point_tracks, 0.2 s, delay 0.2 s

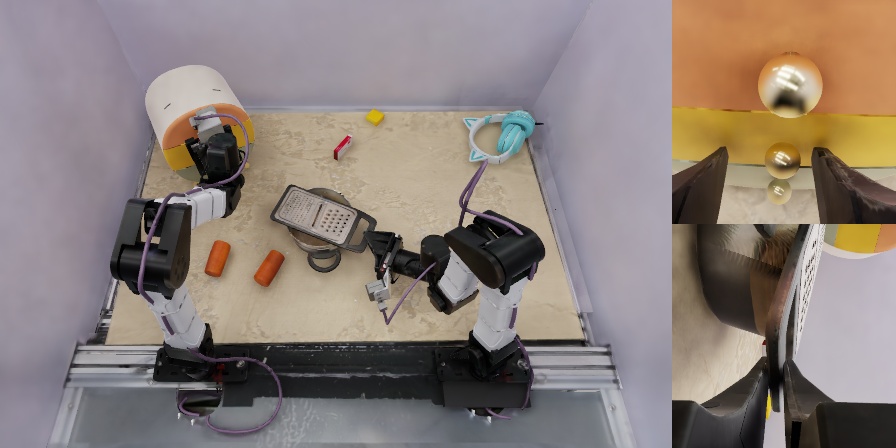R 74 32 999, -89 -25 37, -19 -54 -82, 9. L -308 -186 1035, -47 -63 62, 87 -43 24, 54. Camera 974, 0 -47 -88
0: (415.3, 251.1, 0.955)
1: (367.8, 240.3, 1.011)
2: (366.2, 234.1, 0.987)
10: (226.5, 175.8, 0.961)
11: (225.5, 143.0, 1.044)
12: (197.1, 154.5, 1.026)

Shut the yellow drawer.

0: (415.4, 251.0, 0.955)
1: (367.5, 239.4, 1.008)
2: (366.4, 235.1, 0.991)
10: (226.0, 175.5, 0.964)
11: (225.2, 143.1, 1.048)
12: (196.8, 154.2, 1.030)
